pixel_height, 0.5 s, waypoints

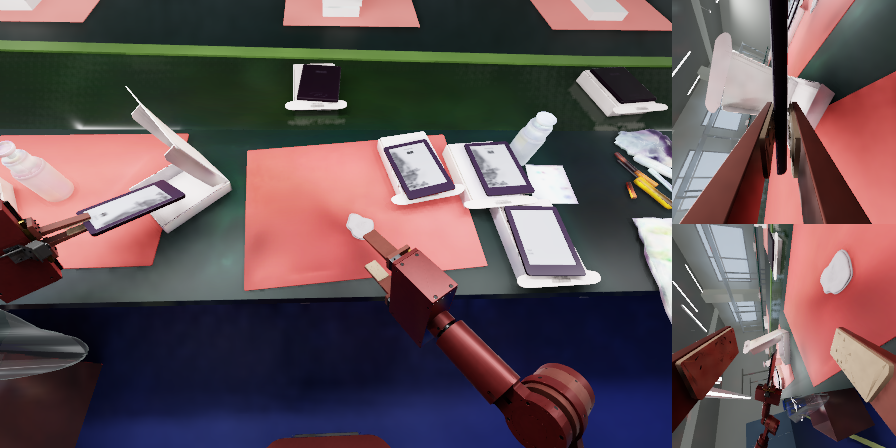R 75 444 197, -53 27 81, 13 96 -23, 74. L -427 450 254, 72 22 66, 10 90 -42, 8. Base. Head 0 60. Camera 560, 2 87 50, 100 -3 0

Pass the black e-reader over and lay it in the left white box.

R376255112500501499500 L081220106510502508492 B500500500 E500500
